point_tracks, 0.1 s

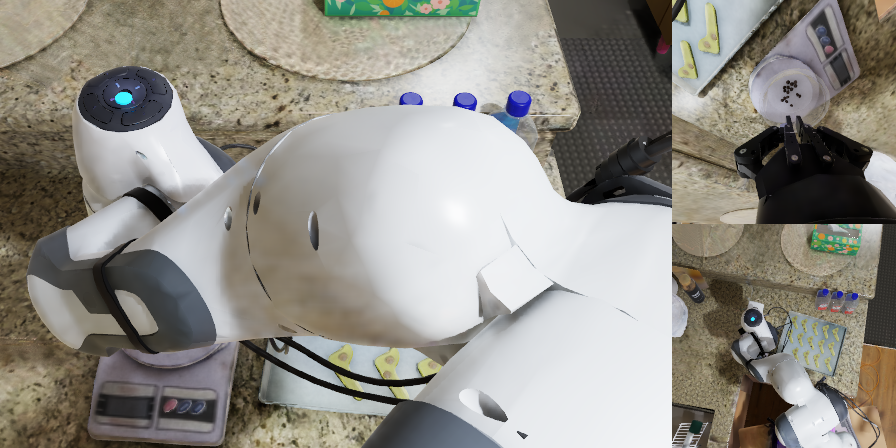R -219 62 845, -17 45 88, -71 56 -43, 13. Camera 812, 2 -60 -80
0: (138.1, 232.1, 0.740)
1: (156.2, 269.9, 0.852)
2: (132.6, 286.8, 0.838)

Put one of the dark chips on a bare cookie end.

0: (147.3, 253.0, 0.762)
1: (159.6, 285.1, 0.875)
2: (137.4, 302.6, 0.860)
